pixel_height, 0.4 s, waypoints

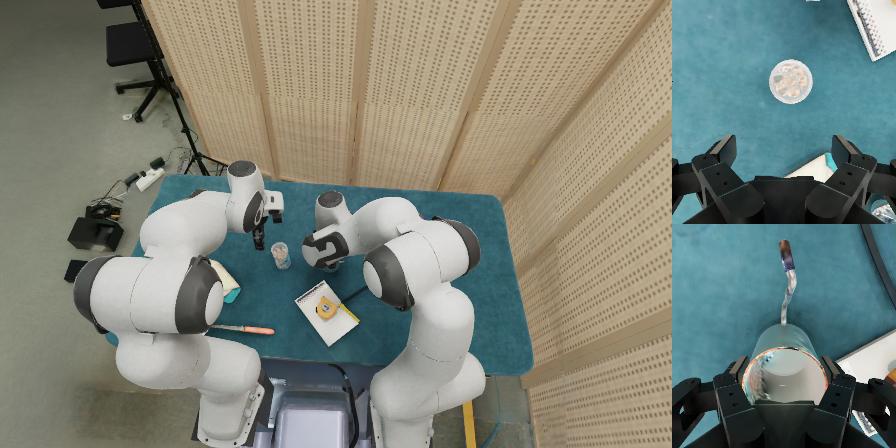R 8 1159 619, 1 100 -1, 11 -1 -99, 62. L -217 1046 631, 0 100 0, 15 0 -99, 85. Camera 1234, 2 84 55, 100 -2 0

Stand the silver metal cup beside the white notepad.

R330257063501500501460 L261236187500500500501
